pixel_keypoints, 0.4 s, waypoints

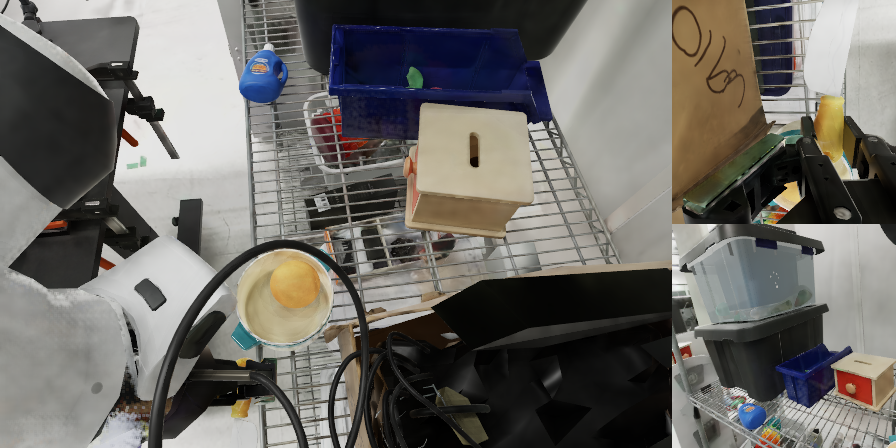R -91 155 412, 24 37 90, -97 15 20, 25. Camera 584, 0 -45 -89

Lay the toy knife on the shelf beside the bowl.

R380824640448787620430788608
